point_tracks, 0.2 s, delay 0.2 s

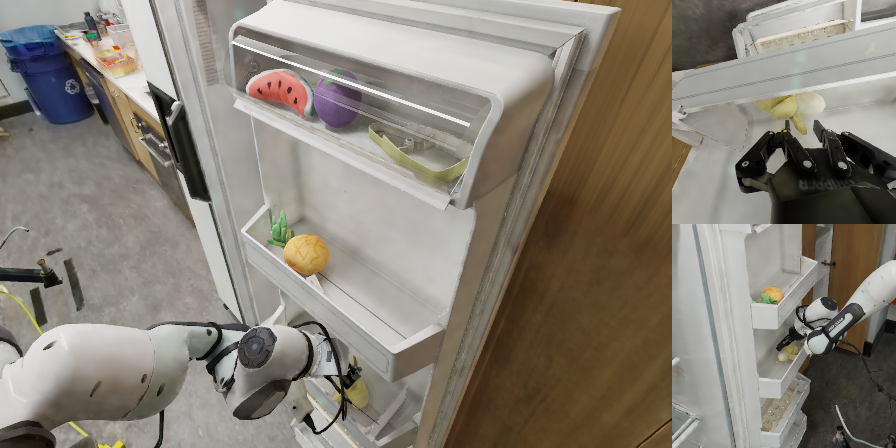R 34 327 912, 48 37 79, -56 -57 60, 46. Camera 915, -3 -76 -65
0: (324.6, 358.1, 0.816)
1: (358.7, 374.2, 0.892)
2: (342.5, 352.2, 0.931)

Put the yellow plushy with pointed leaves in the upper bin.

0: (331.1, 356.8, 0.833)
1: (363.5, 373.6, 0.908)
2: (347.3, 352.0, 0.948)
